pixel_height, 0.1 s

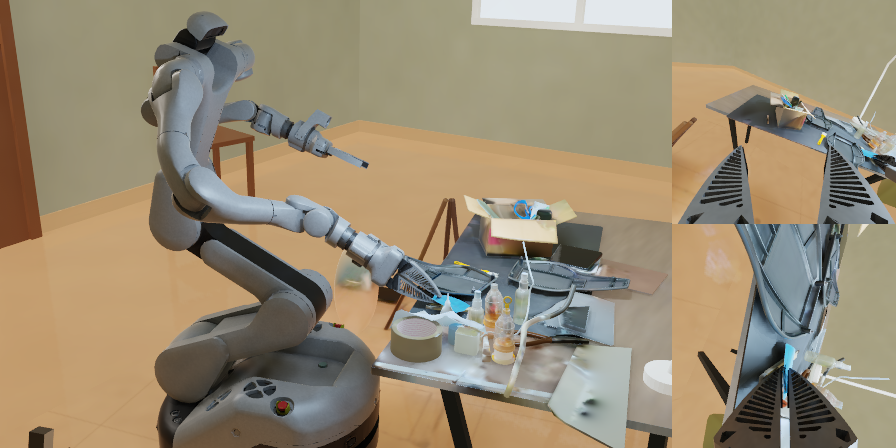R 240 793 1661, 83 47 -31, 50 -87 3, 8. L 79 615 2213, 89 35 -29, -19 -29 -94, 119. Base. Camera 824, 0 34 94, 100 0 0

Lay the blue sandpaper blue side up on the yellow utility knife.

R435295033501499502513 L362164209 B500500500
